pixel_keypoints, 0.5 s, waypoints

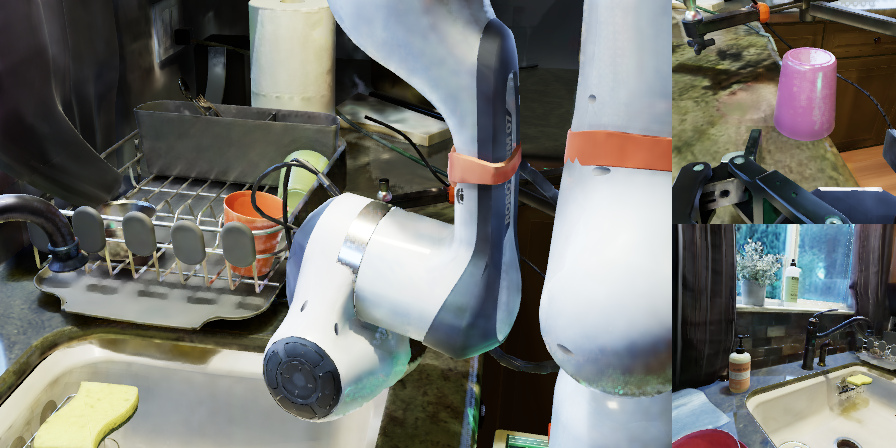R 114 84 1017, 41 -10 91, 91 16 -39, 88. Camera 545, 0 -92 -40

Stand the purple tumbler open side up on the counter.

R603600608590565595676590600
